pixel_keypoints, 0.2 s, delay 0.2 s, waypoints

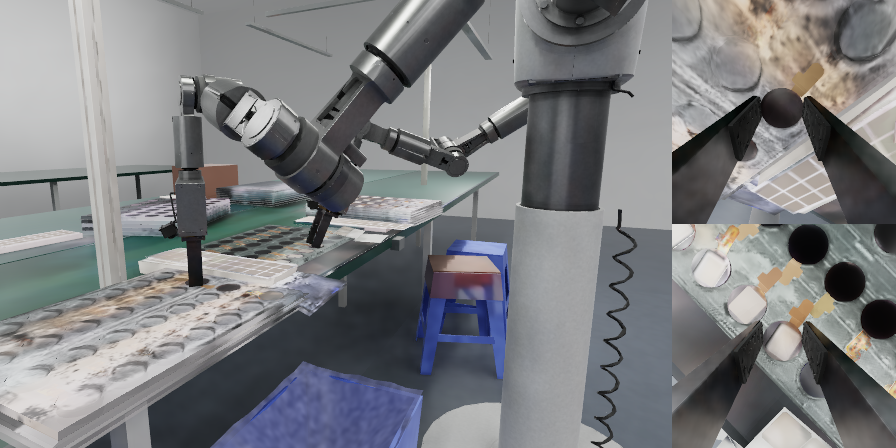R -56 43 1094, -36 93 3, -33 -16 93, 38. L -249 94 765, 0 98 18, -31 -17 94, 39. Camera 266, -1 -98 -18

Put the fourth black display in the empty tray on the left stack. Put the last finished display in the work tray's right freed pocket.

R495459500481528504475523497 L357479501361573497361585503
